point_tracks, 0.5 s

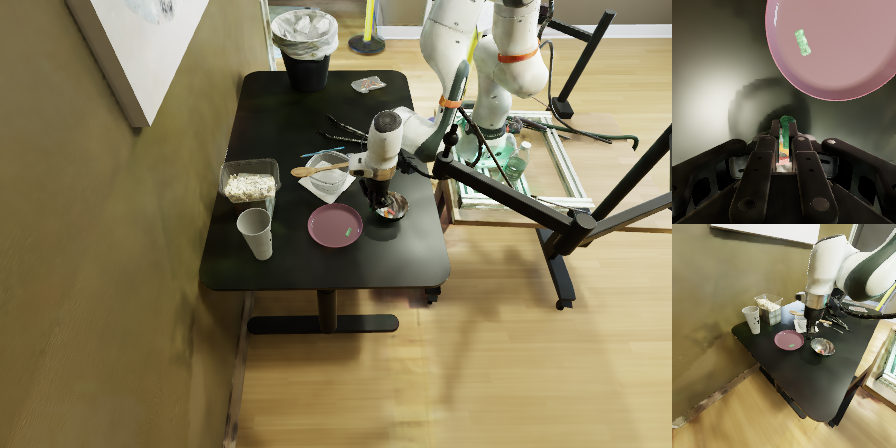R 121 -56 1199, -1 57 82, -63 -64 44, 10. Camera 1037, 0 -60 -80
0: (377.6, 181.7, 1.101)
1: (377.0, 209.5, 1.193)
2: (370.5, 203.6, 1.206)

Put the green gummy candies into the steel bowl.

0: (397.5, 176.8, 1.147)
1: (394.8, 203.4, 1.239)
2: (390.1, 200.1, 1.248)
